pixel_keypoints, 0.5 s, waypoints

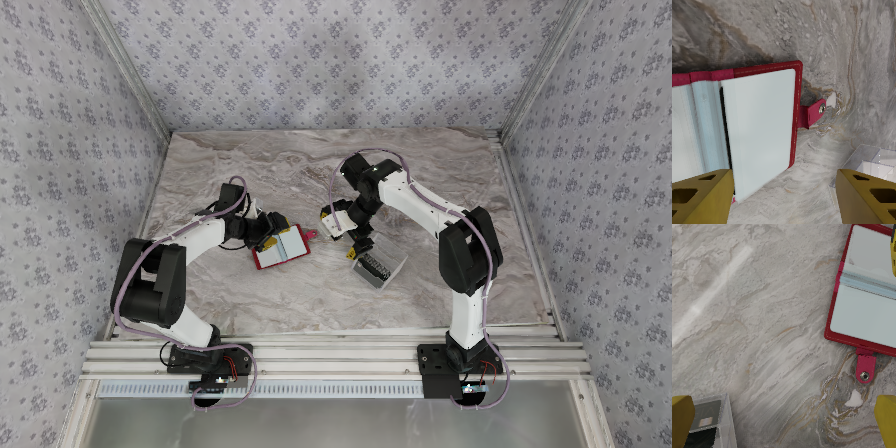R 6 39 940, -49 62 61, -59 -75 30, 92. L -152 30 1013, 62 14 77, 67 -61 -42, 50. Camera 955, 0 -50 -87

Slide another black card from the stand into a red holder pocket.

R535503473539571490506522497 L378529487426525483408548490
